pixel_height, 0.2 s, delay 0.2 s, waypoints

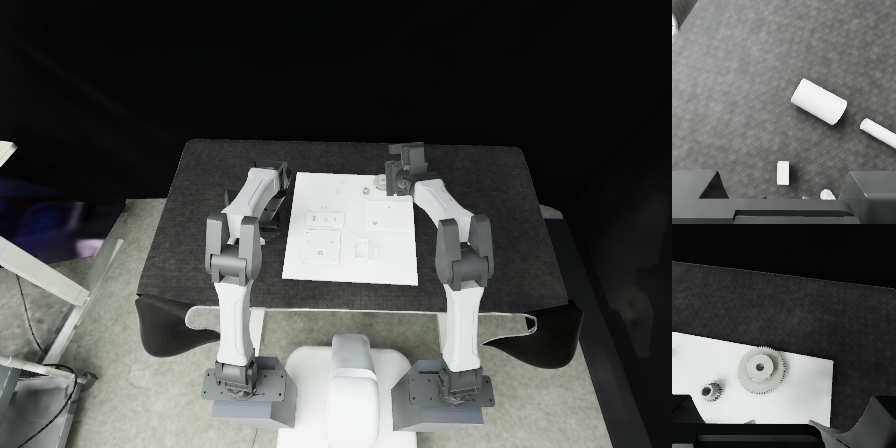R 187 912 679, -10 71 69, 99 2 13, 50. L -203 918 530, -45 88 -12, -25 0 97, 35. Camera 969, 0 85 52, 100 1 0

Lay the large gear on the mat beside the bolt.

R389183061505494499501 L268233052501501500499
